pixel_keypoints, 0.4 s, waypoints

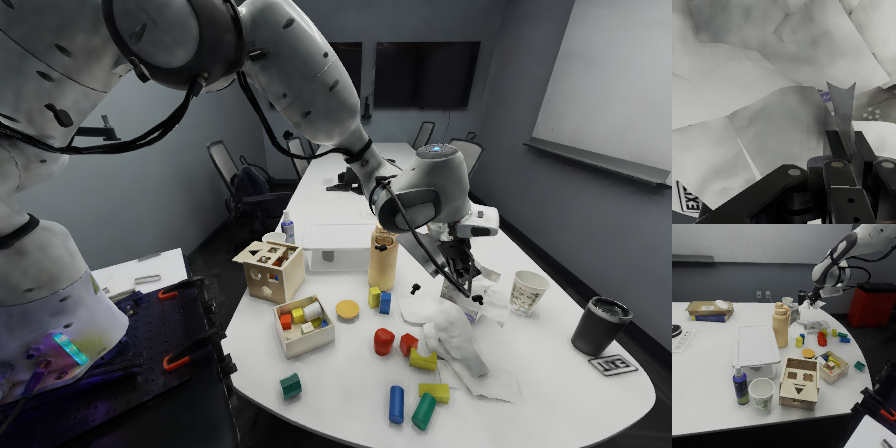R 298 138 615, 36 77 52, -28 -44 85, 9. Camera 595, 0 -89 -45

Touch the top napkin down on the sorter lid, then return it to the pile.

R618575572626624574620616559
